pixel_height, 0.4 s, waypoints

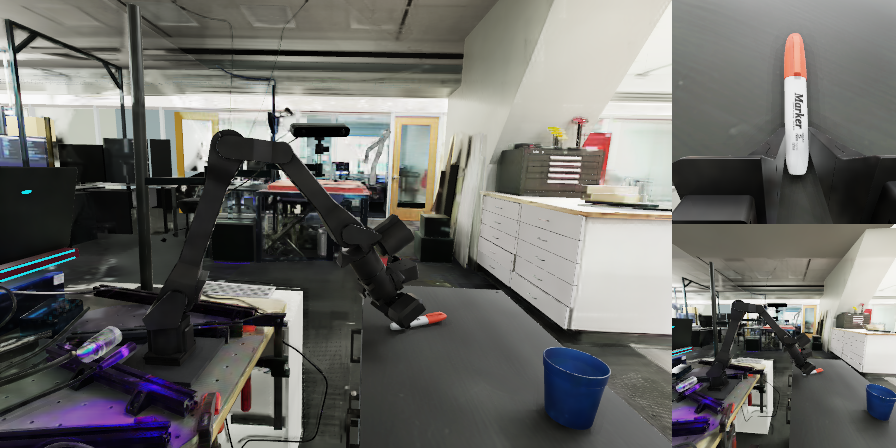R 146 319 682, 52 83 20, 37 0 -93, 16. Camera 333, 0 16 99, 100 -2 0

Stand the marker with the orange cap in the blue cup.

R419310059472477487484
